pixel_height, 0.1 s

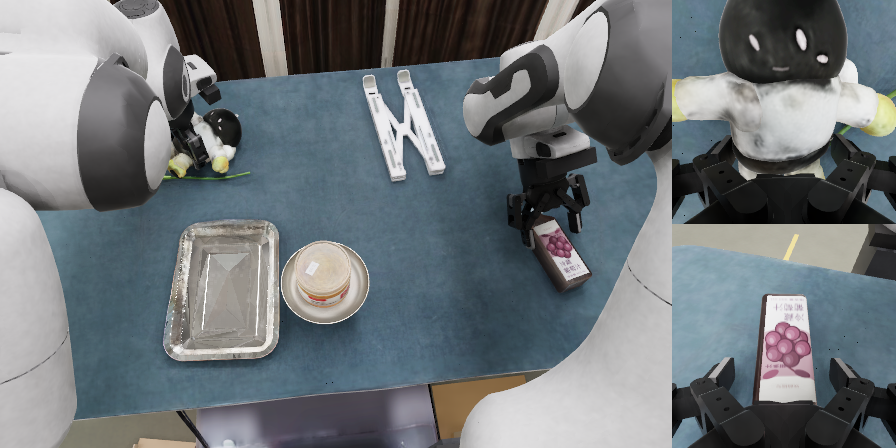R 380 780 408, 25 68 -69, -94 0 -34, 85. L -303 790 611, -3 100 -2, 65 1 -76, 85. Camera 824, -1 87 49, 100 1 0

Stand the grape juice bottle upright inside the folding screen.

R553244035503500501501 L190151029502498496501
